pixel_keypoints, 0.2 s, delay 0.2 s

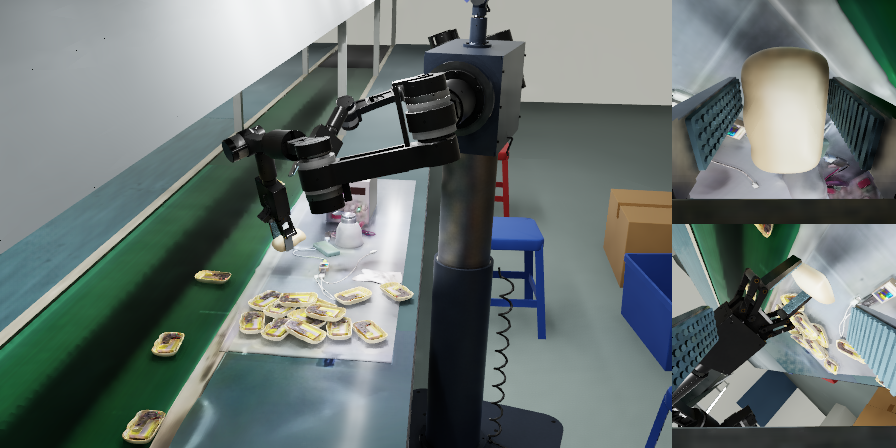R -97 -112 2159, -36 77 -52, 72 59 37, 83. L -148 47 2084, 12 77 63, -58 -46 67, 58. Base. Camera 851, 0 -94 -34

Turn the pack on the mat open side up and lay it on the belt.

R484403499450425504480461491 L431479488437494498453515509 B500500501
